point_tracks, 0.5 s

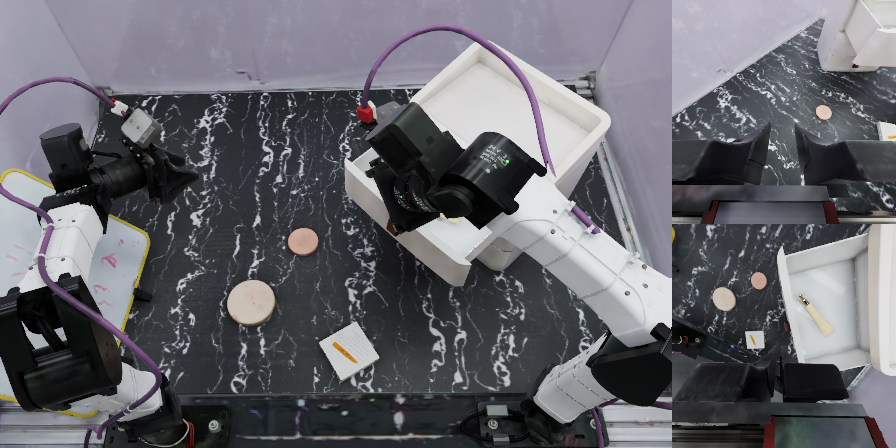R 86 -16 783, -25 -4 97, 88 -42 21, 6. L -257 -97 941, 72 -42 55, 67 61 -41, 40. Camera 950, -3 -51 -86
0: (432.0, 214.7, 0.667)
1: (389.0, 216.6, 0.781)
2: (404.6, 209.0, 0.786)
10: (119.5, 194.9, 0.875)
11: (195.3, 177.2, 0.928)
12: (175.7, 157.2, 0.953)

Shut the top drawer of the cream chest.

0: (403.2, 266.2, 0.719)
1: (388.6, 240.1, 0.835)
2: (405.8, 239.8, 0.834)
10: (119.5, 194.9, 0.875)
11: (195.2, 177.1, 0.929)
12: (175.6, 157.2, 0.953)
